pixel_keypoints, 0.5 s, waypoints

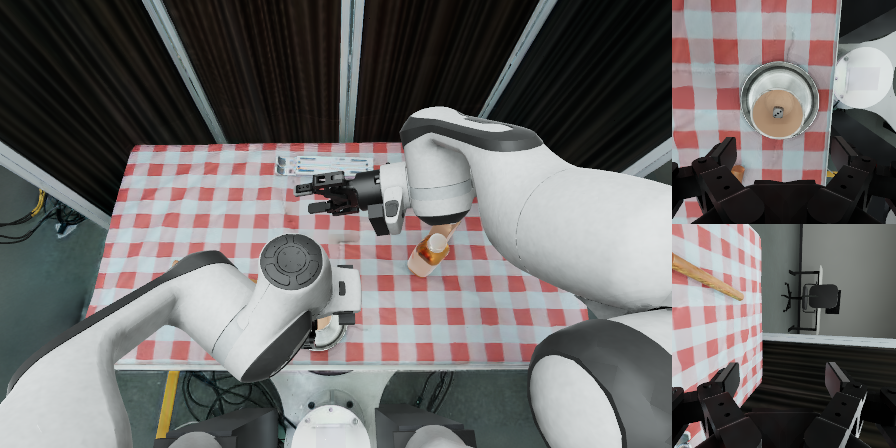R -60 -48 731, -96 12 24, -27 -37 -89, 75. L -50 168 705, 0 39 92, 2 92 -39, 82. Camera 893, 0 -39 -92

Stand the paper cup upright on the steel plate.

R529451500478480504461447496 L458628458464685464465607464
